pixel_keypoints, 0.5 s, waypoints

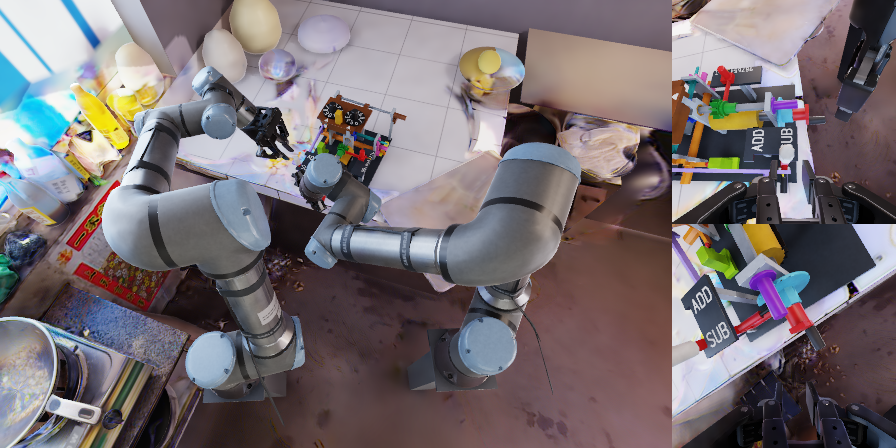R -90 -84 1112, -21 13 97, 54 84 1, 27. L -148 -215 1100, 55 44 72, -41 88 -23, 27. Camera 1068, -2 -47 -89

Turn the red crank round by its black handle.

R499469552480465538493480551 L424358499449402501454386499
